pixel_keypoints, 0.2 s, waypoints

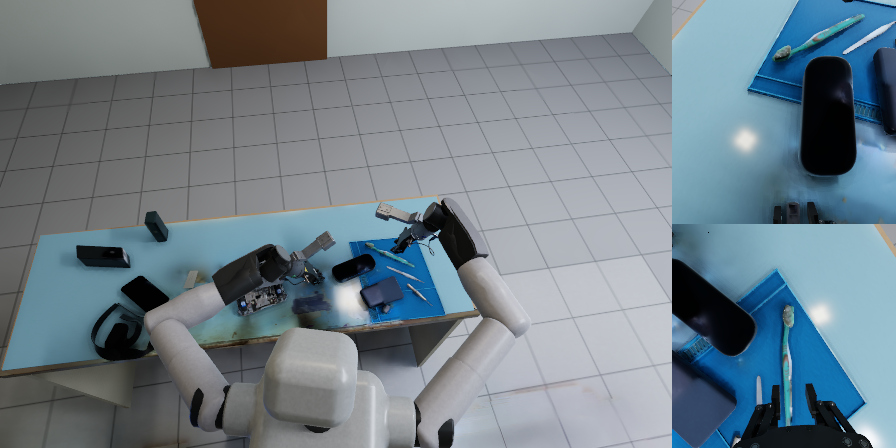R 199 72 1324, -32 36 87, 44 -76 48, 26. L -60 170 1341, 42 24 87, 52 72 -45, 28. Camera 1244, 2 -53 -85

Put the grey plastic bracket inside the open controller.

R577514500556542498563522502 L465568502483579507480572498
